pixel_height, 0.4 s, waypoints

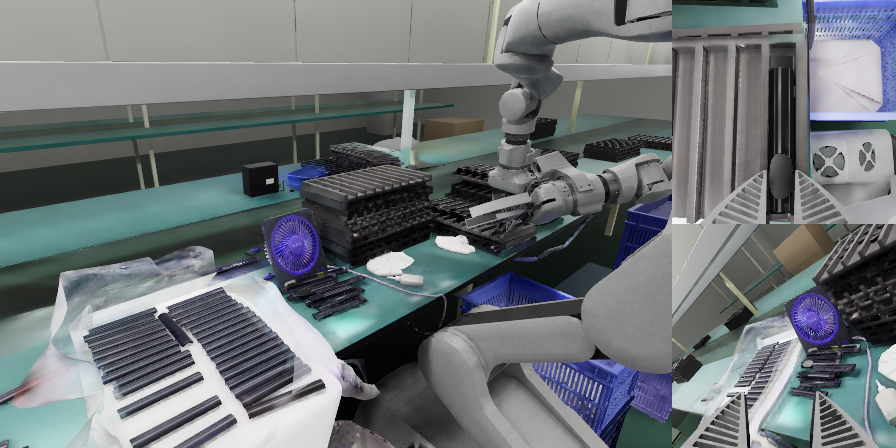R 286 289 789, -97 25 0, 17 65 74, 54. L 465 409 1054, 8 99 15, 61 7 -79, 19. Camera 490, 0 36 93, 100 0 0

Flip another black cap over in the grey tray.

R476217201500500500501 L505225081500499500515
